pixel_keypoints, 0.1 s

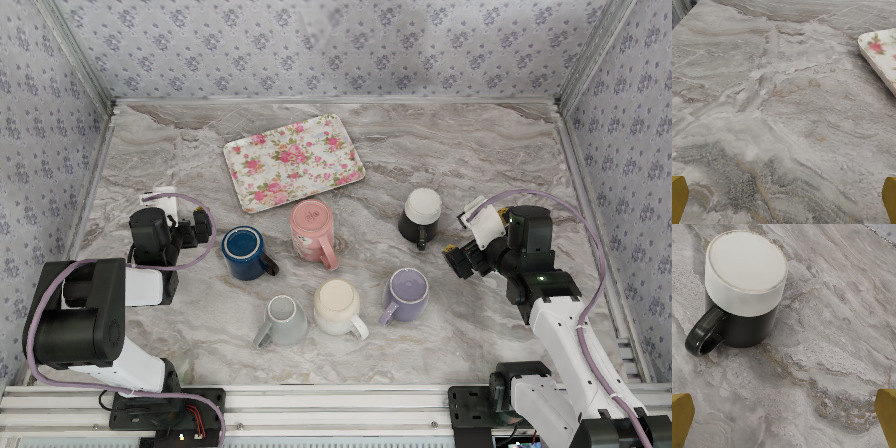R 259 19 938, -22 -32 92, 82 -58 -1, 93. L -334 -21 1040, -11 -53 84, 99 -10 7, 93. Camera 958, 0 -50 -87

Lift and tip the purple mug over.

R665554468609571473647500482
